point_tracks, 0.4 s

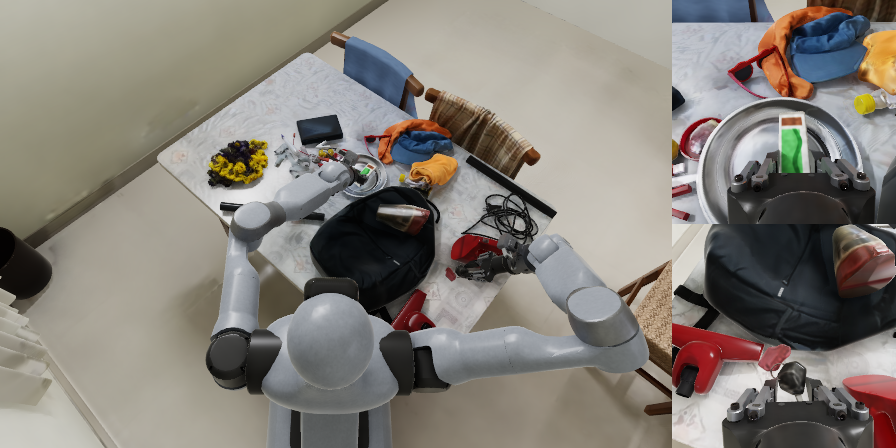R 399 149 1258, -47 24 85, 41 -79 45, 33. L 107 -190 1565, 39 -13 91, 80 53 -27, 35. Camera 1318, 1 -49 -87
0: (494.8, 265.7, 1.156)
1: (461.6, 279.0, 1.246)
2: (466.1, 264.6, 1.270)
10: (352.6, 175.5, 1.456)
11: (369.5, 178.4, 1.557)
12: (357.9, 171.4, 1.572)

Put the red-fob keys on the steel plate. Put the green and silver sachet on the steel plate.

0: (494.9, 265.7, 1.156)
1: (463.1, 274.4, 1.254)
2: (464.8, 269.0, 1.263)
10: (354.0, 176.1, 1.457)
11: (366.8, 177.0, 1.564)
12: (362.5, 174.5, 1.570)
